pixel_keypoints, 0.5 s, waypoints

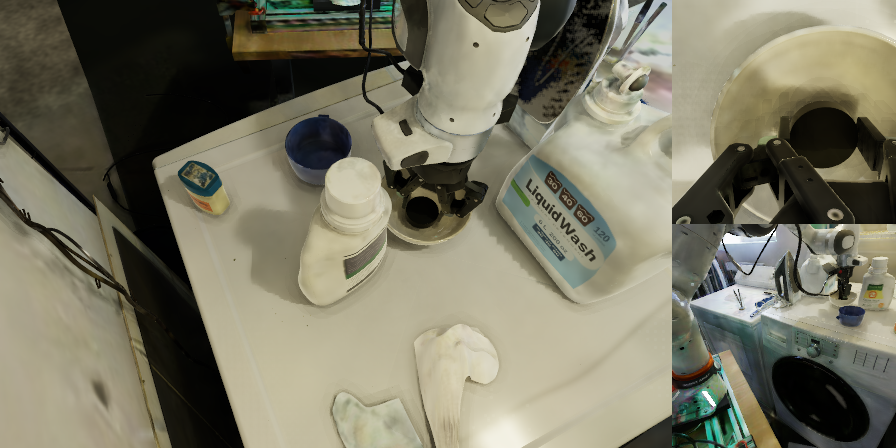R 131 -24 646, 1 47 88, 89 40 -22, 49. Camera 595, -1 -46 -89

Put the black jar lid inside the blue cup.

R544281399528376409547382427
